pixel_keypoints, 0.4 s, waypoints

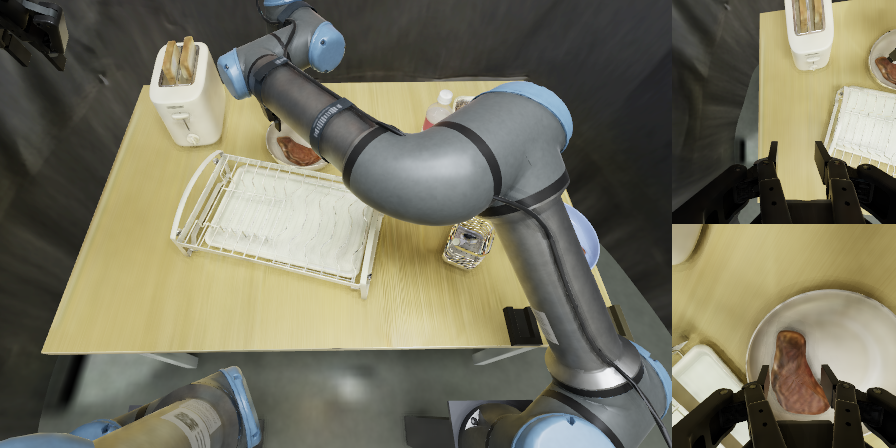R -125 -261 893, -10 55 83, 80 -45 39, 53. L -401 -226 468, -17 22 96, 98 7 16, 38. Camera 745, 0 -48 -88

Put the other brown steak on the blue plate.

R451323568441383564462371558 L137139500232257501181247499
